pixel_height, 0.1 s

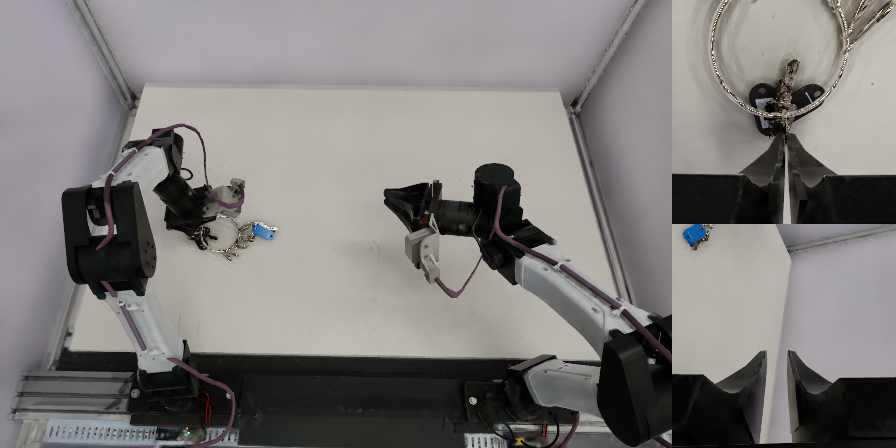R 92 727 466, -94 22 24, -12 -92 37, 12. L -309 919 514, 24 97 -2, 6 -3 -100, 2. Camera 956, 0 87 50, 100 0 0

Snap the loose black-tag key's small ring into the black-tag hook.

R390200230500500500499 L194228039501500500498
